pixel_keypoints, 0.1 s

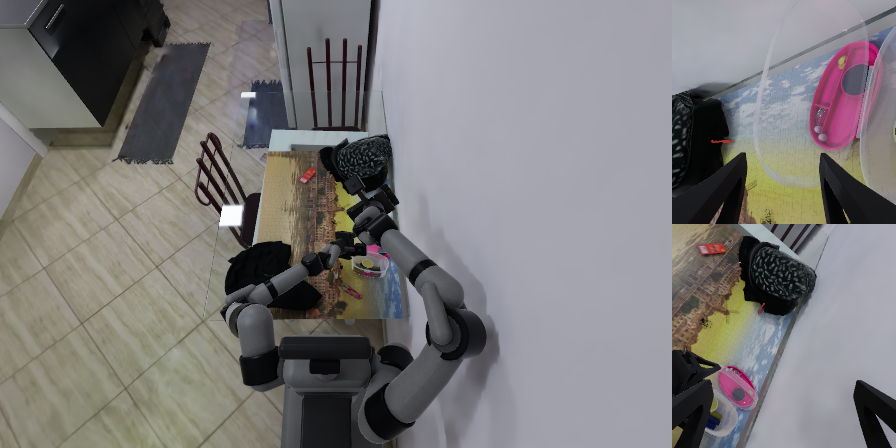R 102 -72 1049, 1 -39 92, 80 -55 -24, 89. L 85 61 1382, 67 -22 70, 7 97 24, 46. Camera 1352, 0 -51 -86

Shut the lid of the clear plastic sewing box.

R538486500520479500550448500 L508519477526529483527500488
